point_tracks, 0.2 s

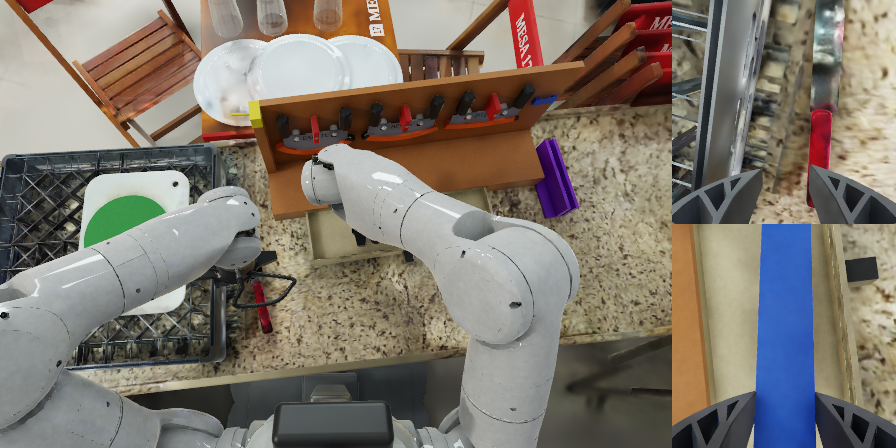R 62 -9 903, 26 25 93, 2 97 -26, 30. L -193 112 843, -15 41 90, 94 -22 26, 36. Camera 974, 1 -30 -95
0: (352.7, 203.4, 0.790)
1: (364.6, 208.6, 0.909)
2: (365.6, 231.0, 0.896)
10: (235.9, 259.9, 0.735)
11: (253.3, 276.5, 0.850)
12: (225.5, 283.7, 0.836)

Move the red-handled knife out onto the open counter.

0: (397.4, 186.4, 0.766)
1: (394.9, 199.9, 0.884)
2: (393.7, 209.1, 0.880)
10: (257.4, 271.9, 0.765)
11: (271.2, 287.2, 0.880)
12: (244.2, 294.0, 0.865)
